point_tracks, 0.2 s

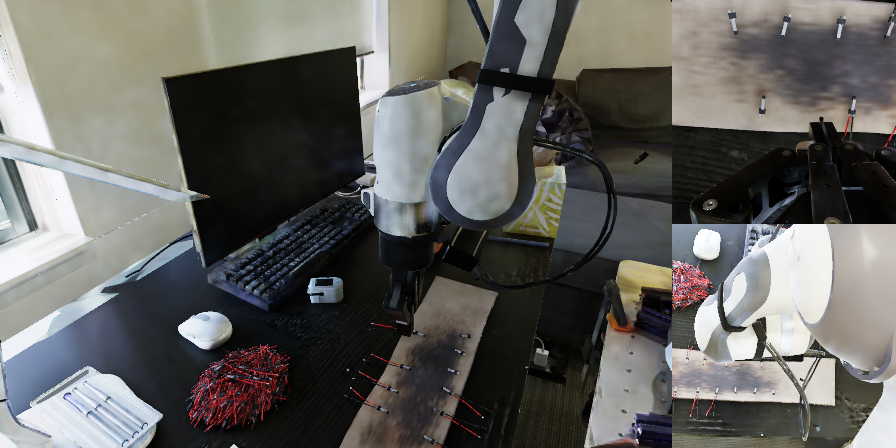R 103 150 690, 5 90 43, -40 42 -81, 4. Camera 497, -5 -90 -44
0: (406.7, 255.0, 0.638)
1: (407.9, 320.9, 0.700)
2: (403.2, 330.7, 0.680)

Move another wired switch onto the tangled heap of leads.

0: (389.8, 256.0, 0.634)
1: (391.5, 323.0, 0.694)
2: (387.3, 331.1, 0.678)
